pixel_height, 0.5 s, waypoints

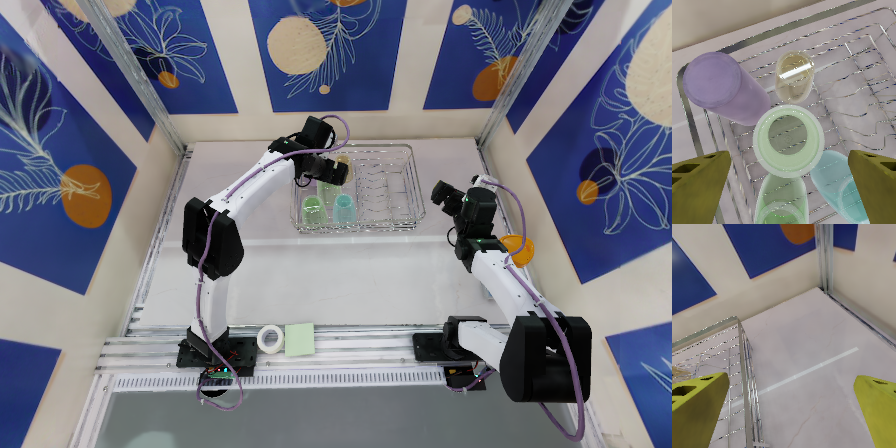R 332 664 492, 19 37 91, 91 28 -30, 93. L -40 674 584, 23 81 54, 93 -2 -36, 93. Camera 854, -1 86 51, 100 1 0

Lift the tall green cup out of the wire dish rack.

R459193191 L328175138503499498500
